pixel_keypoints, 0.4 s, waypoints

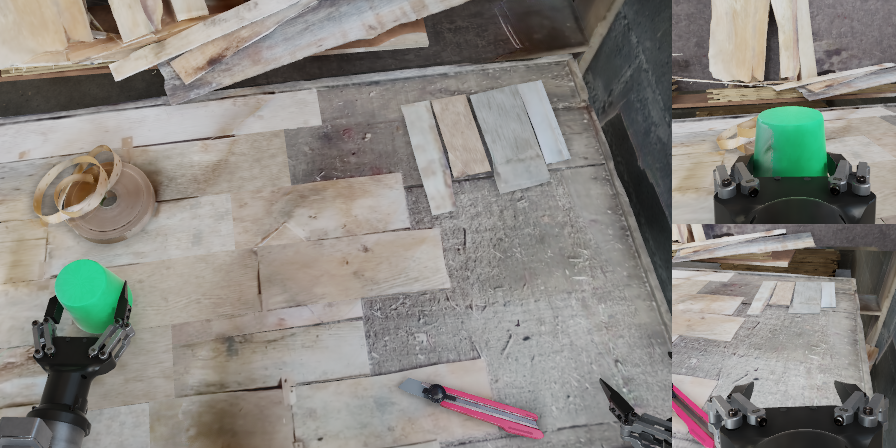R 345 166 753, -28 -46 84, 94 -31 15, 90. L -311 80 852, 2 -80 59, 100 2 -1, 75. Camera 857, 0 -42 -91

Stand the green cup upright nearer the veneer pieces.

L255696445304567454260554440
